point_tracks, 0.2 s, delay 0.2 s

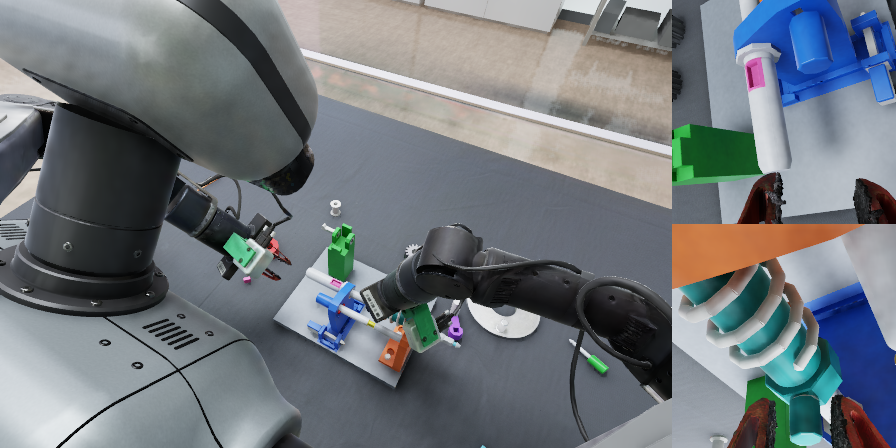R 74 121 648, -22 36 91, -86 37 -36, 18. L -94 72 658, 68 54 50, -59 80 -6, 24. Camera 696, 0 -66 -76
0: (409.7, 281.1, 0.540)
1: (390.6, 293.0, 0.655)
2: (371.9, 303.1, 0.642)
10: (219.7, 228.8, 0.599)
11: (271.5, 277.9, 0.657)
12: (287.3, 256.6, 0.660)

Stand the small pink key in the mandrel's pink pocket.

0: (420.3, 273.8, 0.513)
1: (397.2, 287.9, 0.628)
2: (377.8, 297.6, 0.614)
10: (173.8, 228.0, 0.636)
11: (227.2, 270.6, 0.703)
12: (234.3, 249.2, 0.724)
